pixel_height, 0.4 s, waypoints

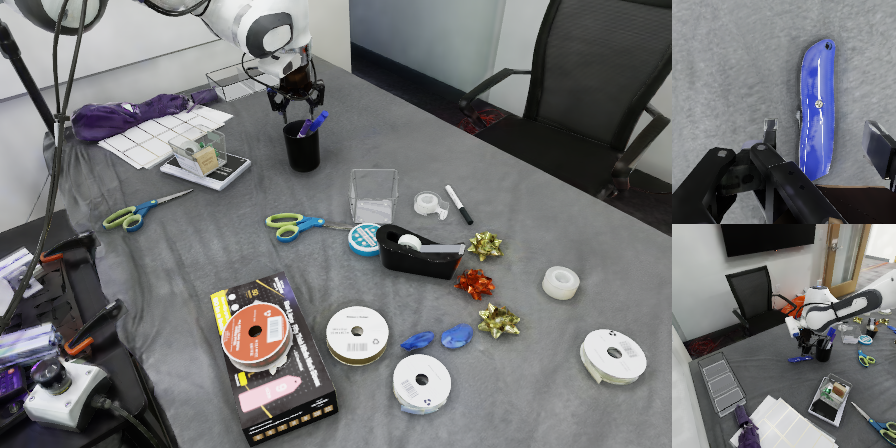R -128 559 1040, -4 98 17, 98 1 17, 65. Camera 629, -4 67 74, 100 6 0

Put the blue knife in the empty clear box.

R301121052500501500499
